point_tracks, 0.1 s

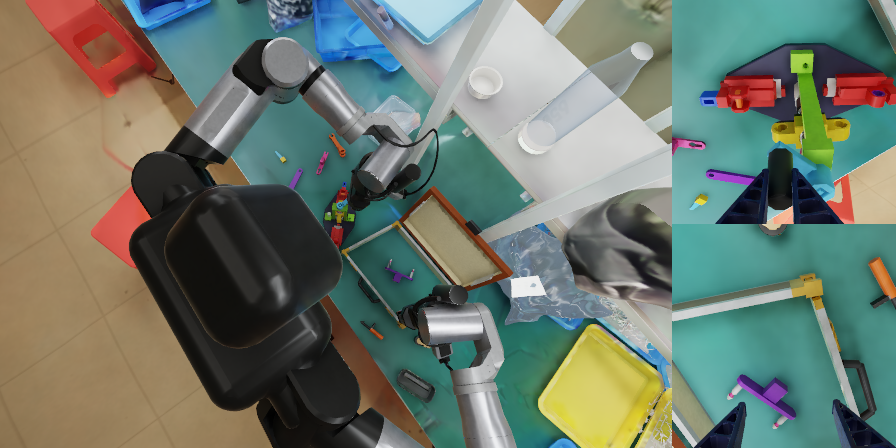R 212 230 859, 0 23 97, -95 31 -7, 54. L 45 -79 914, -17 20 97, -15 96 -22, 16. Camera 1044, 0 -23 -97
0: (425.8, 309.9, 0.742)
1: (426.2, 303.7, 0.862)
2: (400.9, 312.7, 0.856)
10: (361.6, 183.5, 0.798)
11: (350.5, 202.6, 0.910)
12: (352.2, 190.9, 0.918)

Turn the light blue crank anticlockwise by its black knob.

0: (425.5, 309.9, 0.742)
1: (426.1, 303.8, 0.862)
2: (400.8, 312.7, 0.856)
10: (360.5, 182.2, 0.800)
11: (349.5, 200.9, 0.912)
12: (351.1, 190.3, 0.919)
